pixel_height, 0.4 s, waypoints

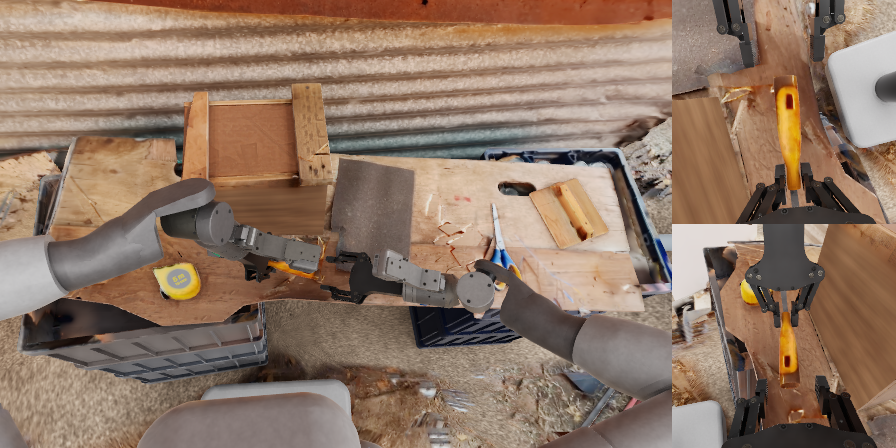R 81 768 236, -90 39 22, 17 -16 97, 45. L -26 785 256, 37 92 7, -17 15 -97, 15. Camera 889, 11 91 40, 99 -12 0

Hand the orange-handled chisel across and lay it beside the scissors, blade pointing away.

R309271104499501500499 L272263104500500500485
